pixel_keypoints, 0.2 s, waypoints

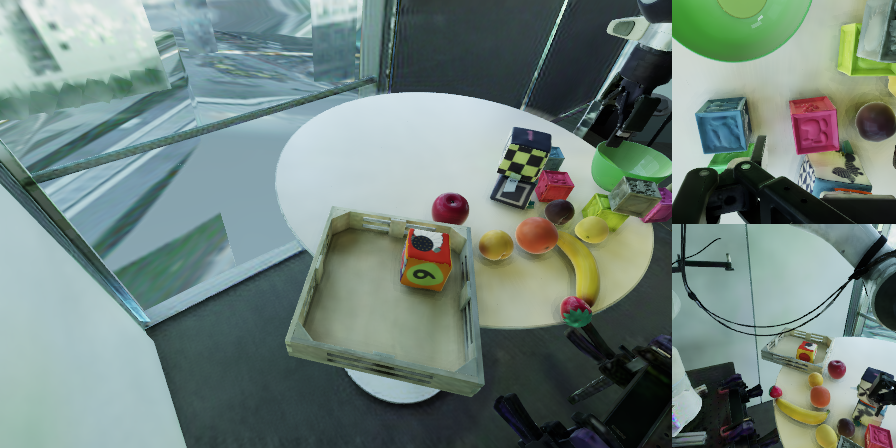R 551 -181 668, -3 72 70, -28 66 -69, 88. Camera 518, 0 -69 -72

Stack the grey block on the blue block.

R837301440784371451799414451
